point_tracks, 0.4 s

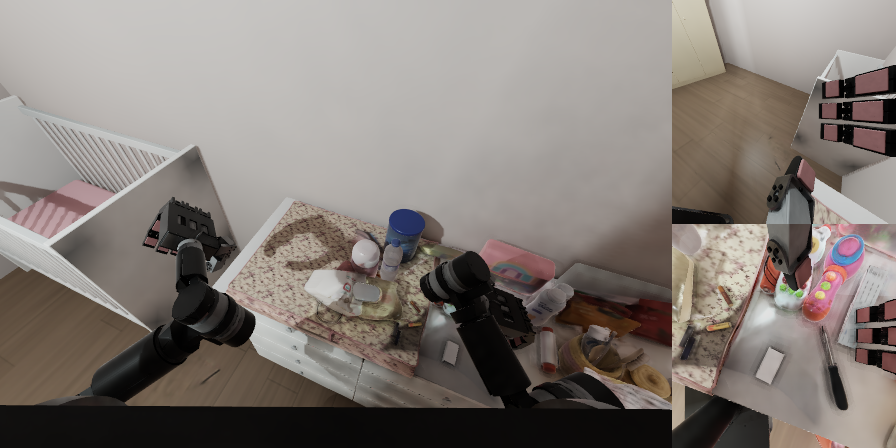R 420 266 836, 35 -20 91, 40 92 5, 103, tips -34 88 163, 31 195 215, 29 219 188, 27 242 161. L -392 91 707, 8 33 94, 91 35 -20, 61, tips -24 -98 158, -22 -160 172, -29 -182 148, -27 -201 120. Base. Camera 862, 1 -68 -73
0: (478.4, 333.6, 0.726)
1: (465.9, 293.0, 0.833)
2: (481.1, 329.4, 0.839)
3: (-0.034, 0.088, 0.163)
4: (0.031, 0.195, 0.215)
5: (0.029, 0.219, 0.188)
6: (0.027, 0.242, 0.161)
10: (151.0, 247.8, 0.594)
11: (196.9, 265.4, 0.698)
12: (171.7, 253.6, 0.715)
13: (-0.024, -0.098, 0.158)
14: (-0.022, -0.160, 0.172)
15: (-0.029, -0.182, 0.148)
16: (-0.027, -0.201, 0.120)
base: (0.000, 0.000, 0.000)

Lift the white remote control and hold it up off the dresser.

0: (480.2, 335.8, 0.721)
1: (466.5, 295.0, 0.829)
2: (482.2, 331.3, 0.834)
5: (0.029, 0.219, 0.189)
6: (0.028, 0.243, 0.161)
10: (150.9, 247.9, 0.594)
11: (196.8, 265.4, 0.698)
12: (171.6, 253.6, 0.715)
13: (-0.025, -0.098, 0.158)
